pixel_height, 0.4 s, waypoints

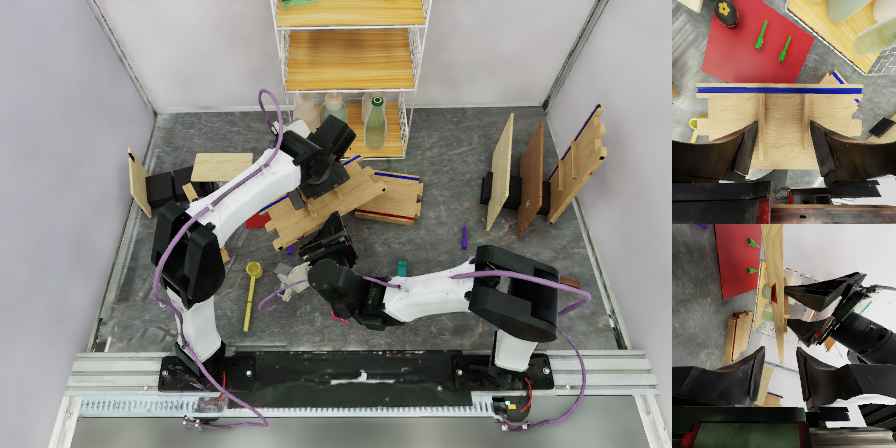R -20 797 455, -29 24 93, -27 -95 16, 50. L -60 799 547, -12 84 53, 87 -17 47, 78. Camera 955, -2 87 50, 100 3 0

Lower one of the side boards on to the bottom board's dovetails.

R330213149500500500501 L318190155500500500460
